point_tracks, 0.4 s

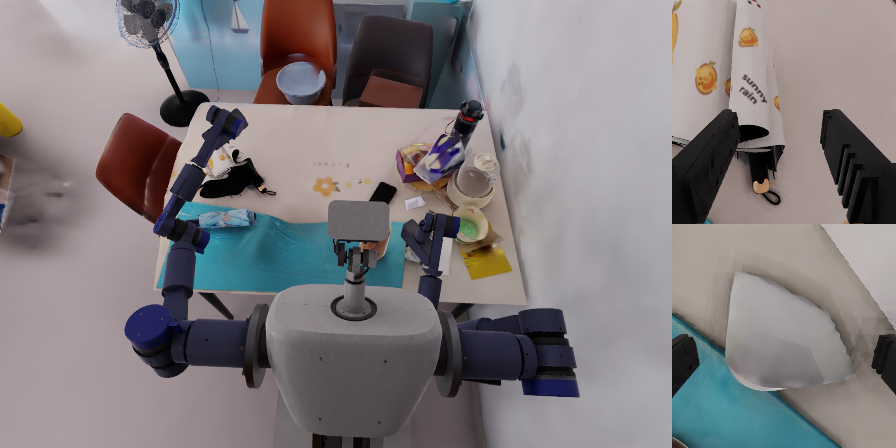R 293 109 1364, 6 42 91, 55 74 -38, 79. L -382 -318 1358, -8 0 100, 77 -63 7, 36. Camera 1286, 0 -48 -88
0: (420.2, 241.5, 1.255)
1: (407.1, 243.4, 1.383)
2: (424.2, 264.1, 1.345)
10: (225.1, 128.9, 1.238)
11: (238.1, 132.7, 1.360)
12: (226.0, 142.2, 1.356)

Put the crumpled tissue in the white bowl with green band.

0: (420.2, 242.3, 1.261)
1: (407.3, 244.3, 1.388)
2: (423.9, 264.7, 1.351)
10: (225.1, 128.9, 1.238)
11: (238.0, 132.8, 1.360)
12: (226.1, 142.1, 1.356)
